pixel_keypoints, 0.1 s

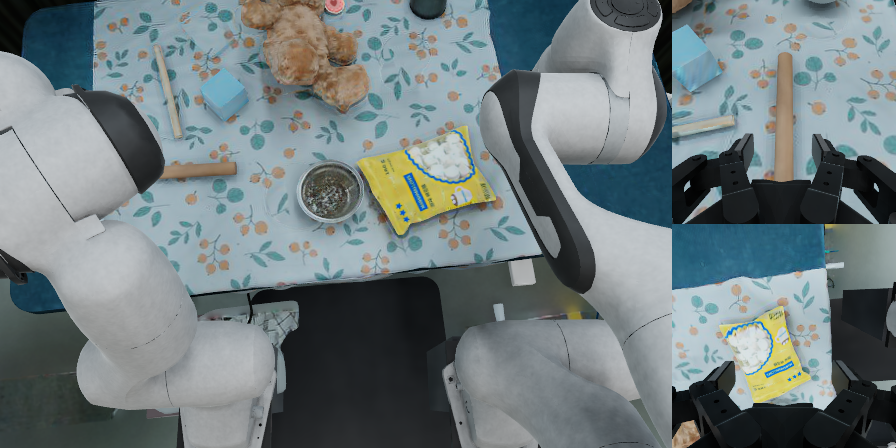R 286 -127 886, 0 27 96, -1 96 -27, 85. L -395 -137 1105, 59 20 78, 6 95 -29, 53. Camera 1126, -1 -29 -96

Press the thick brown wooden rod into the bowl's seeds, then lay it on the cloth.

done
